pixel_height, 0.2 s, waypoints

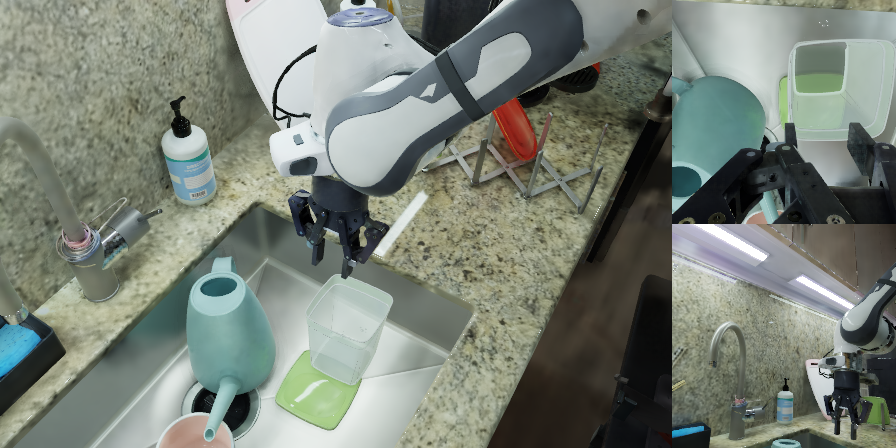R -5 662 523, -8 98 -16, 86 -1 -50, 42. Camera 871, 0 74 67, 100 0 0

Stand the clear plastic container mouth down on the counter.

R325265191488498508506
